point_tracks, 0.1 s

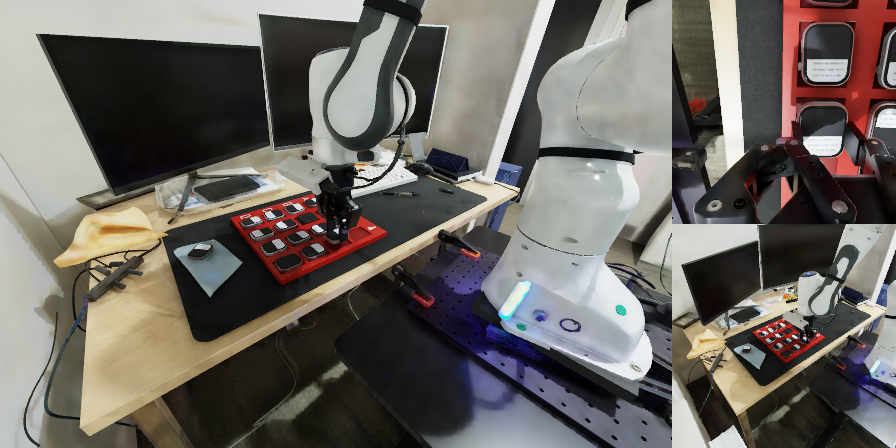R 3 20 597, 2 86 50, -61 -39 69, 41. Camera 368, 1 -86 -52
0: (336.4, 183.0, 0.536)
1: (345.5, 238.3, 0.576)
2: (329.3, 227.3, 0.618)

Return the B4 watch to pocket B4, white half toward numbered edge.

0: (338.0, 186.7, 0.540)
1: (343.8, 239.9, 0.586)
2: (331.1, 230.6, 0.618)
